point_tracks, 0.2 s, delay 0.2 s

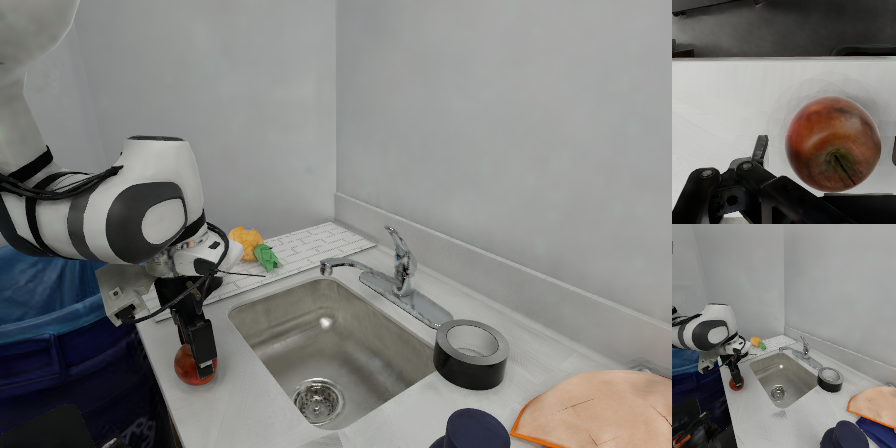R -220 212 607, 1 93 37, -58 -30 76, 88. Camera 455, -1 -93 -37
0: (184.9, 293.2, 0.563)
1: (207.6, 379.6, 0.566)
2: (186.5, 340.7, 0.648)

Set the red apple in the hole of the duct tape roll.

0: (184.6, 293.6, 0.562)
1: (202.9, 372.3, 0.581)
2: (189.6, 347.8, 0.632)
